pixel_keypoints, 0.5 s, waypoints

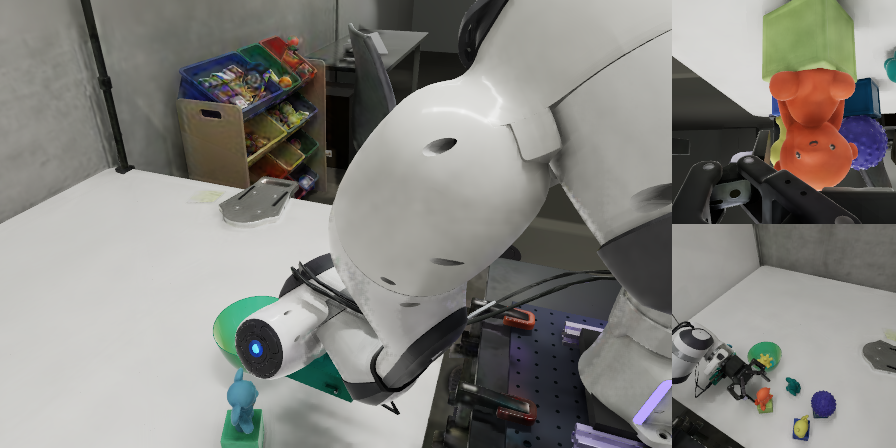R 36 145 828, 36 2 93, -90 -24 36, 87. Camera 657, 0 -85 -52

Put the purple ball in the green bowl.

R507536516552567516494553510
